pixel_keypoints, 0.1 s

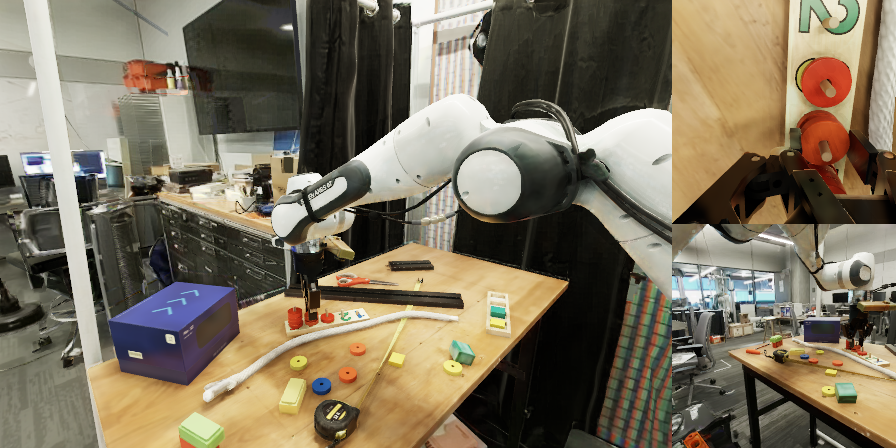R -62 222 842, 5 97 24, 26 22 -94, 35. Camera 470, -3 -97 -25

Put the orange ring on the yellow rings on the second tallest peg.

R474567499474624508480644492
